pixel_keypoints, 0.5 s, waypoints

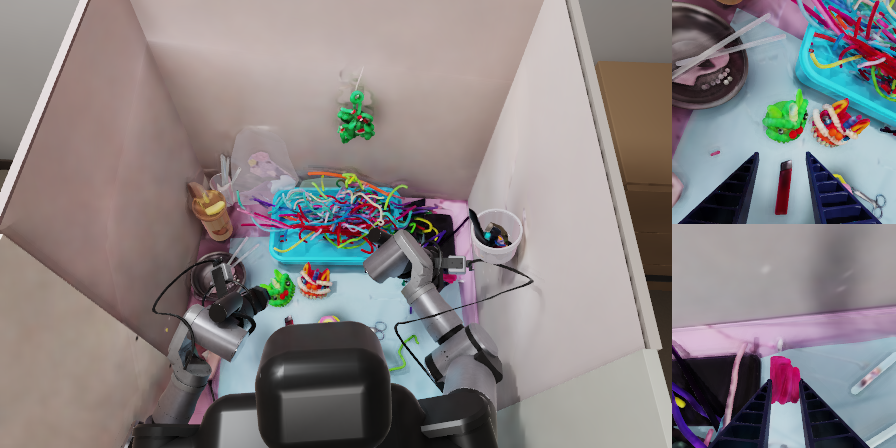R 294 144 1324, 65 24 72, -3 96 -28, 25. L -194 176 1223, 13 -15 98, 88 -44 -18, 45. Camera 1319, -1 -44 -90

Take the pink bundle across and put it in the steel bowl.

R568564487580576499583585501 L406630500432600501411614499
